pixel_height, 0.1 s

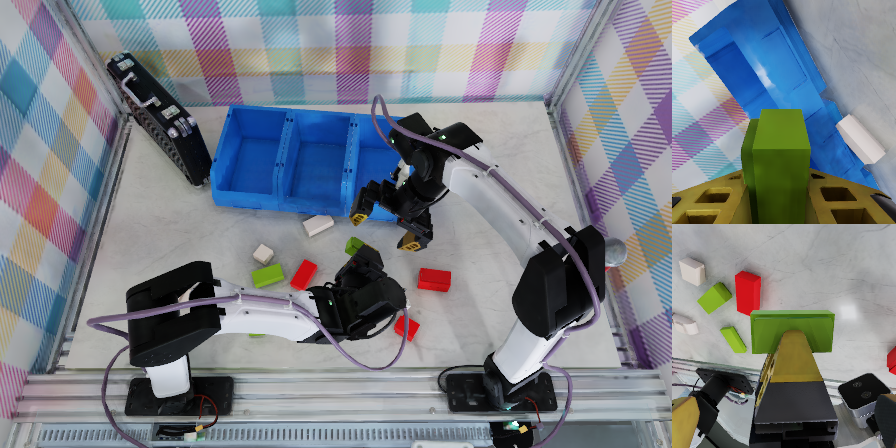R 64 760 418, -47 87 -14, 86 42 -29, 92. L 33 830 409, 13 39 91, -54 80 -26, 23. Camera 950, -2 87 50, 100 2 0

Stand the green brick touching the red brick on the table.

R380232192500500500499 L366245157515503492477
